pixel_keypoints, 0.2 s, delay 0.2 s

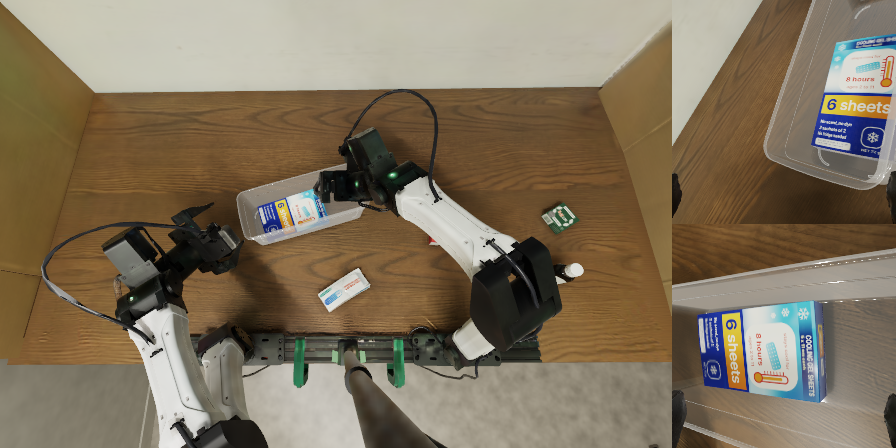R -3 -82 759, -53 -1 84, 84 -8 53, 93. L -237 3 678, 42 -57 70, 52 79 33, 94. Camera 838, -1 -32 -95

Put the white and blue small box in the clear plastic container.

R554423434495436438538430447 L378569499428554511400494535
